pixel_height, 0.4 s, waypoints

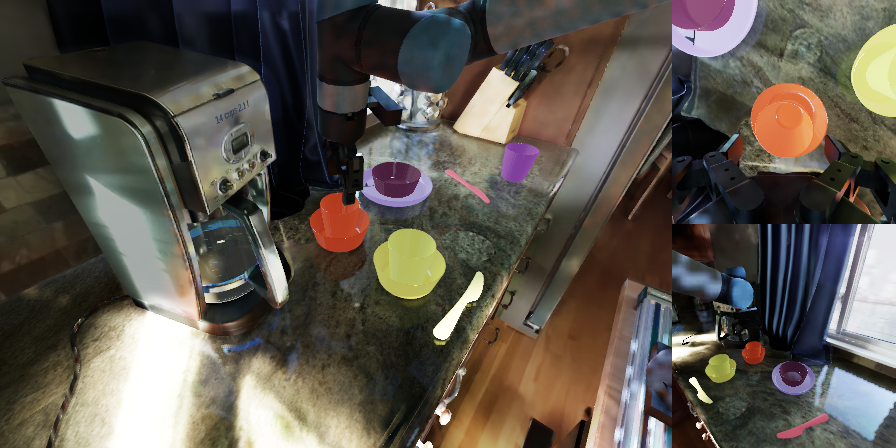R 5 300 519, -2 99 12, 31 13 -94, 85. Camera 429, -1 60 80, 100 1 0

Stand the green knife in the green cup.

R340150199500500500501
